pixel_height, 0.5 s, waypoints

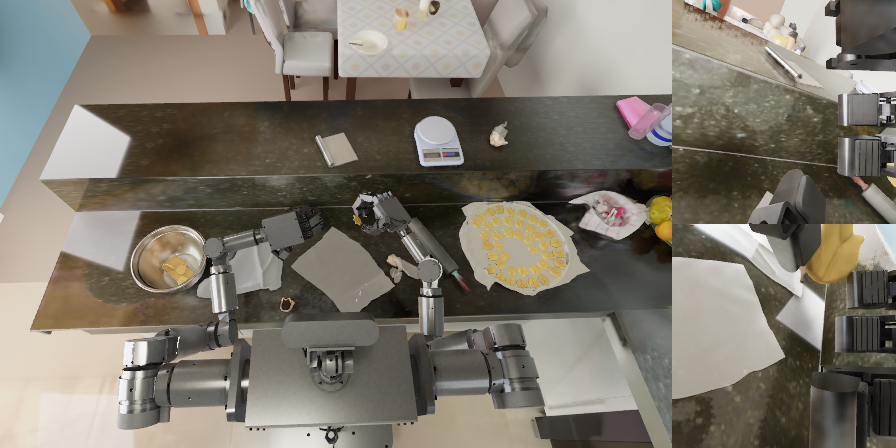R 104 1045 630, -72 69 -5, 6 -1 -100, 26, tips -59 -73 131, -66 -110 132, -38 -116 123, -6 -90 63. L -86 991 584, 11 77 63, 76 -48 44, 23, tips -57 92 119, -58 118 115, -35 144 124, -11 105 33. Camera 1257, 1 86 51, 100 -2 0

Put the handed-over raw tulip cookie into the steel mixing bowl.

R338221225490500531499t500500500i500500500m500500500r500500500 L330219280509513495501t500500500m500500500r500500499
